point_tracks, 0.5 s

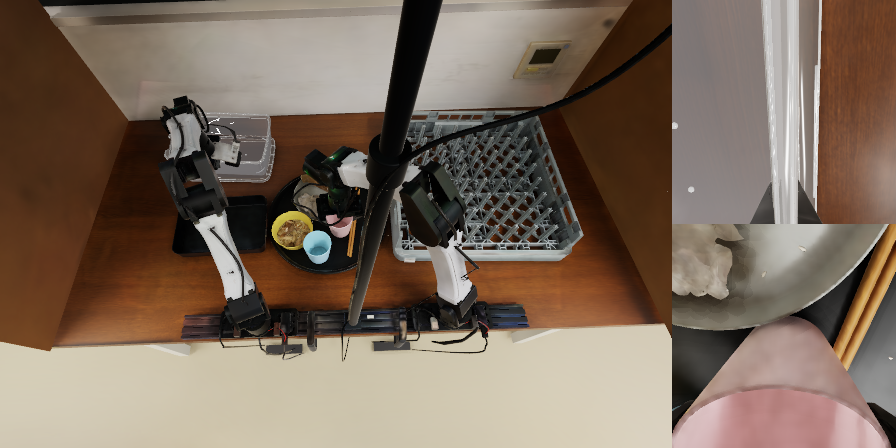R 10 -16 962, 2 47 88, 99 -12 5, 75. L -373 -187 1054, 4 29 96, -7 96 -28, 5. Camera 916, -2 -47 -88
0: (339.3, 195.4, 0.856)
1: (323.1, 220.2, 0.960)
2: (355.9, 216.4, 0.964)
10: (200.9, 144.8, 0.939)
11: (216.3, 168.1, 1.050)
12: (217.6, 160.8, 1.057)

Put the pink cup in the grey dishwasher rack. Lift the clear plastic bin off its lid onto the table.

0: (373.5, 161.6, 0.742)
1: (352.2, 190.5, 0.851)
2: (387.6, 186.4, 0.853)
10: (198.4, 142.5, 0.931)
11: (214.2, 165.6, 1.043)
12: (215.2, 159.8, 1.049)
